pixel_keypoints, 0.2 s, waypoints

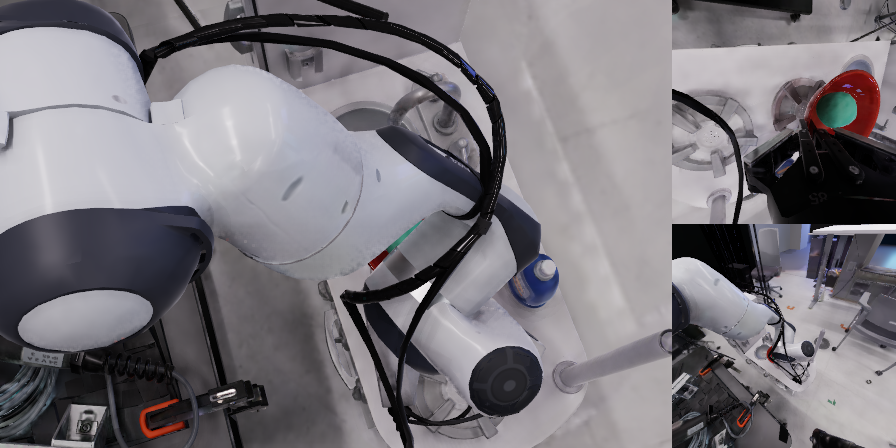R 122 79 1063, -8 -17 98, -20 -96 -18, 7. Camera 1130, 0 -25 -97

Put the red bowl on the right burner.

R611631490591605490588582491
